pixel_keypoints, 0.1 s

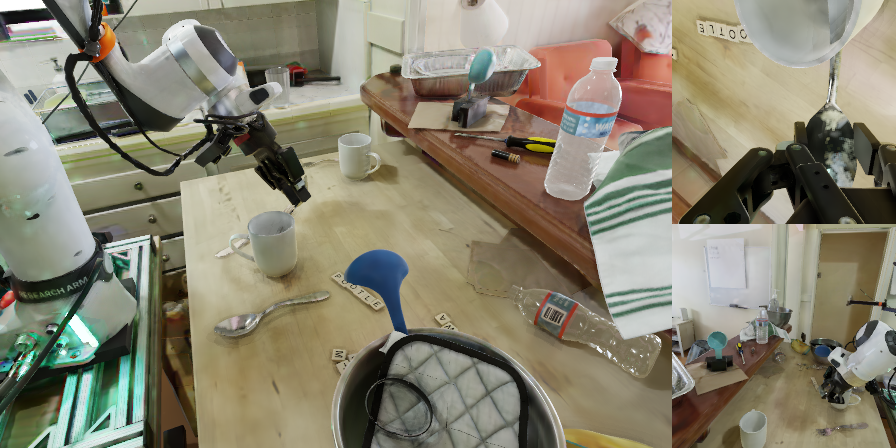R -71 -53 773, 56 78 26, -51 8 85, 40. Camera 496, -5 -82 -57

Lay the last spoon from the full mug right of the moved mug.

R424371490464449514460451470
